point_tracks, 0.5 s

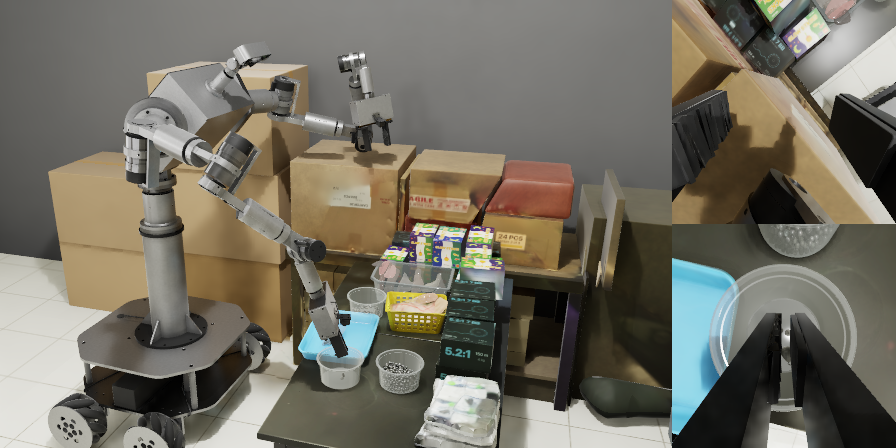R 13 317 1617, 35 88 32, 0 34 -94, 7. L 146 -278 2240, 19 95 24, -84 28 -46, 72. Camera 938, 0 -94 -34
0: (324.1, 309.9, 1.579)
1: (341.2, 347.1, 1.630)
2: (341.2, 352.6, 1.605)
10: (371.8, 110.2, 2.211)
11: (367.0, 147.4, 2.219)
12: (388.3, 141.4, 2.261)

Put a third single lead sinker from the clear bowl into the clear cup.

0: (327.9, 328.5, 1.596)
1: (344.2, 362.6, 1.656)
2: (344.4, 372.6, 1.613)
